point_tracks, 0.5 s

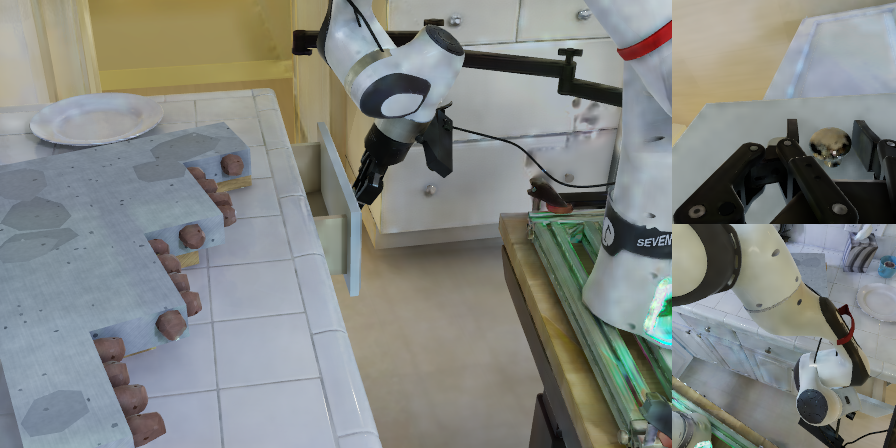R 39 -50 1455, -35 64 68, -10 70 -71, 46. Camera 569, 0 -86 -51
0: (385.1, 146.9, 1.373)
1: (359.8, 183.0, 1.478)
2: (356.7, 208.5, 1.431)

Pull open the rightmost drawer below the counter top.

0: (387.1, 146.2, 1.371)
1: (363.1, 179.7, 1.481)
2: (359.8, 210.2, 1.428)
